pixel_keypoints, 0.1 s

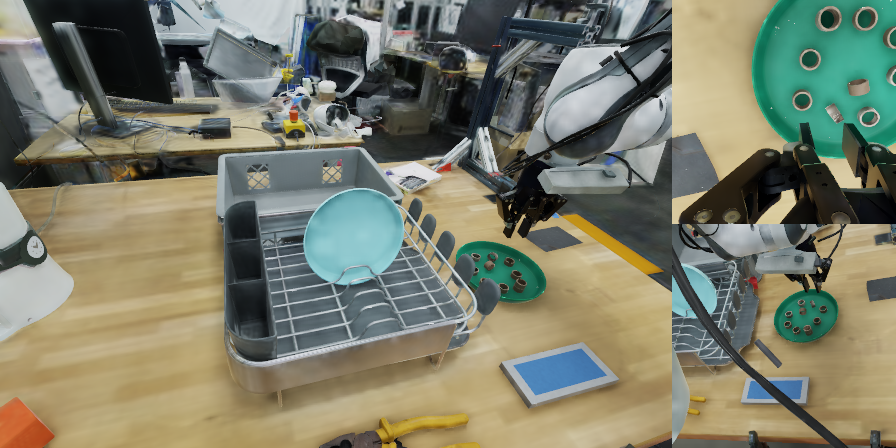R 378 15 682, -4 81 58, -100 1 -9, 28. Camera 480, 5 -81 -58

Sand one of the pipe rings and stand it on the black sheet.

R704445511692519509668519511
